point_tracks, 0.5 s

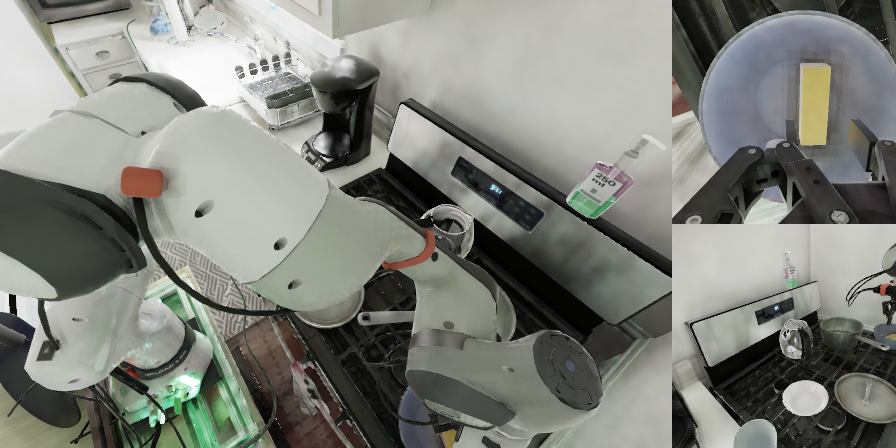R 213 349 567, -2 62 79, 97 -17 16, 45. Camera 793, 0 -62 -78
0: (480.7, 408.3, 0.473)
1: (438.7, 424.2, 0.562)
2: (471.9, 414.4, 0.572)

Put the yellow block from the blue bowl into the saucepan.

0: (464.9, 414.4, 0.528)
1: (429.9, 428.6, 0.617)
2: (460.6, 419.3, 0.627)
